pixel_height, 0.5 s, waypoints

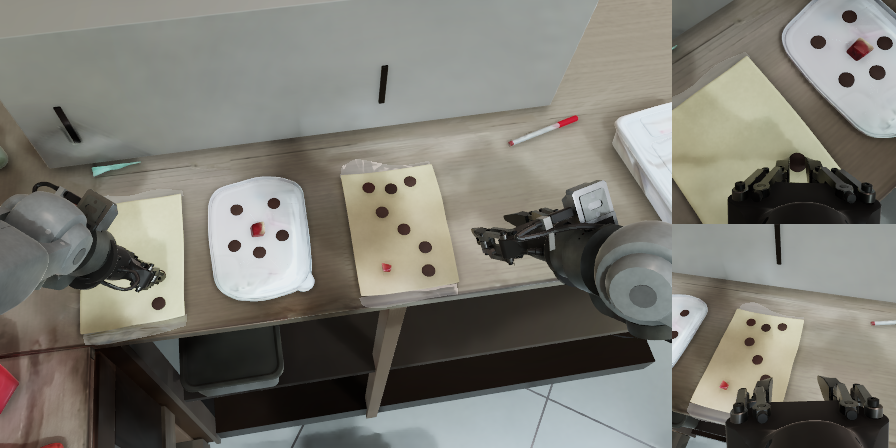R 219 761 418, -26 77 58, 92 0 40, 53. L -282 890 401, 19 94 29, 86 -1 -50, 20. Camera 916, 0 88 48, 100 0 0

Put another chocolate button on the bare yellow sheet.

R492225154500500500501 L156277016500501502512
